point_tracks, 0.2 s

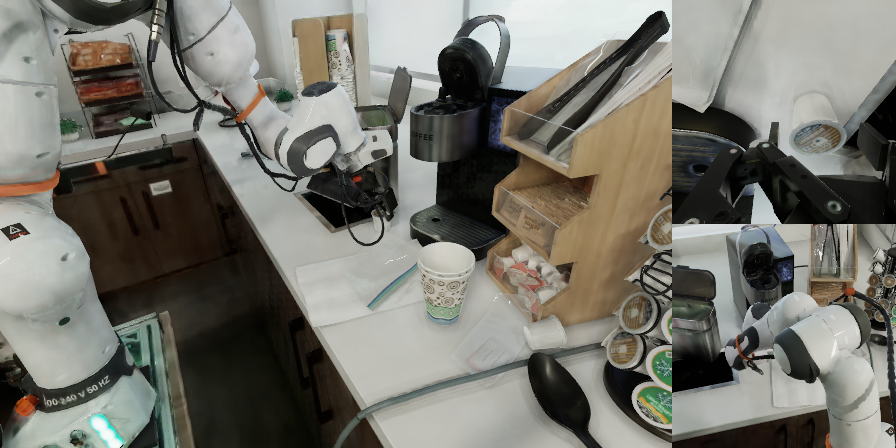R 102 -27 928, 39 63 67, -66 -31 69, 70. Camera 488, -10 -87 -49
0: (361.1, 176.9, 0.848)
1: (392.9, 218.5, 0.897)
2: (365.3, 207.6, 0.959)

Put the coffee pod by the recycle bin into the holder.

0: (363.6, 177.4, 0.854)
1: (395.7, 218.2, 0.903)
2: (368.1, 207.5, 0.965)
